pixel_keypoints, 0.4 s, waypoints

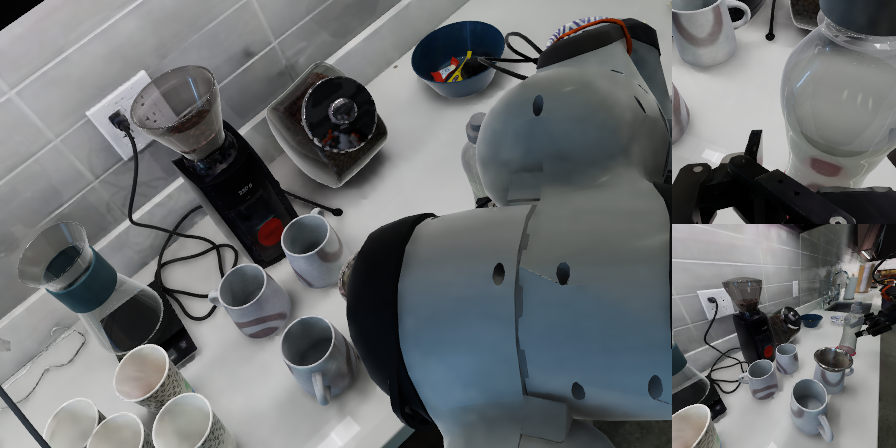R 227 -62 934, -54 14 83, 46 -78 43, 87. Camera 846, -31 -59 -75

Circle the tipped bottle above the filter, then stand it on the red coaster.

R714415522636484521664400521
